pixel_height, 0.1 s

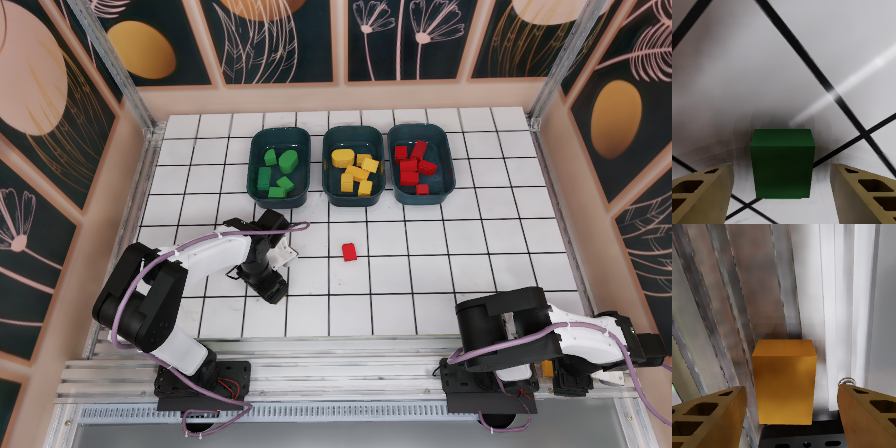R 440 928 171, 3 100 1, -12 1 -99, 52. L -191 938 365, -1 100 -2, 76 0 -65, 56. Camera 956, -2 87 50, 100 2 0

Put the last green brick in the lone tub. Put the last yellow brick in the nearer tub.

R556371014501500497499 L268286013503499498460
